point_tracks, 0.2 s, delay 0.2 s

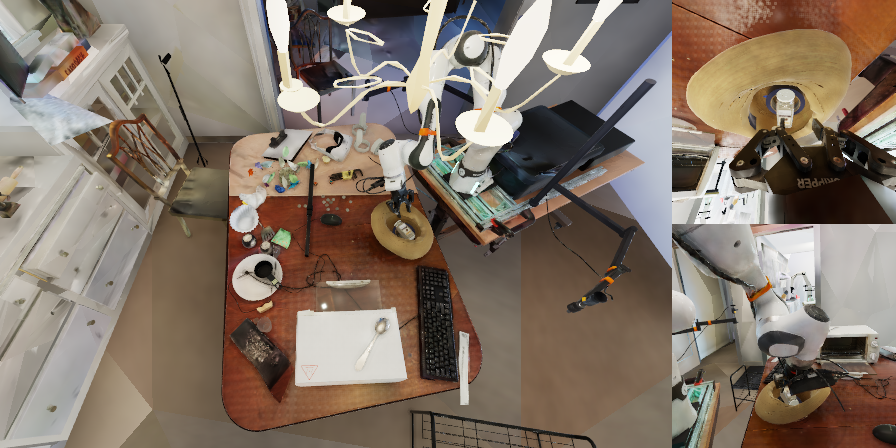R 315 -50 1301, 32 80 51, 84 -48 23, 53. Camera 1195, 0 -55 -84
0: (398.5, 191.1, 1.239)
1: (397.5, 217.0, 1.292)
2: (409.9, 209.5, 1.309)

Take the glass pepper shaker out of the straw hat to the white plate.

0: (395.5, 191.4, 1.246)
1: (393.5, 217.1, 1.300)
2: (406.0, 210.2, 1.318)
